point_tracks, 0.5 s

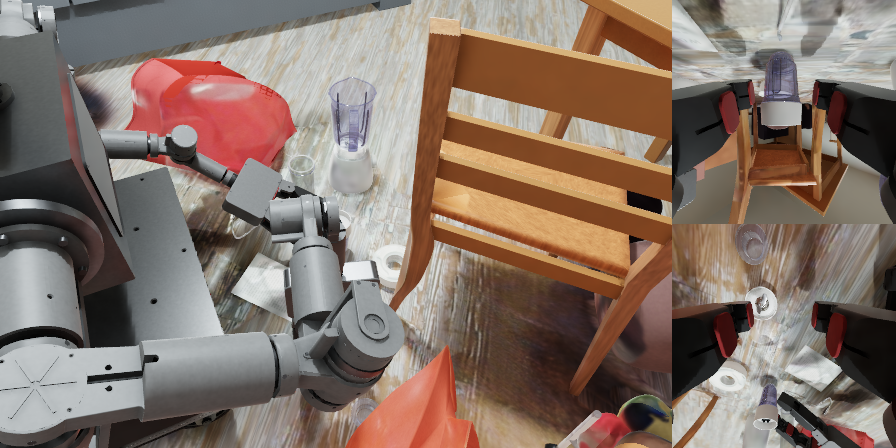R -11 274 1133, -2 64 77, -99 8 -8, 106. L -33 16 1433, 87 46 19, 27 -76 59, 106. Camera 1179, 0 -65 -76
0: (331.4, 317.9, 1.041)
1: (358.4, 341.5, 1.138)
2: (303.4, 346.8, 1.128)
10: (287.5, 210.0, 1.410)
11: (330.5, 213.1, 1.470)
12: (317.9, 246.7, 1.396)

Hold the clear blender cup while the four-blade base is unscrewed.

0: (331.4, 317.9, 1.041)
1: (358.3, 341.5, 1.138)
2: (303.4, 346.8, 1.128)
10: (294.0, 215.0, 1.419)
11: (336.4, 218.0, 1.479)
12: (324.2, 251.4, 1.405)
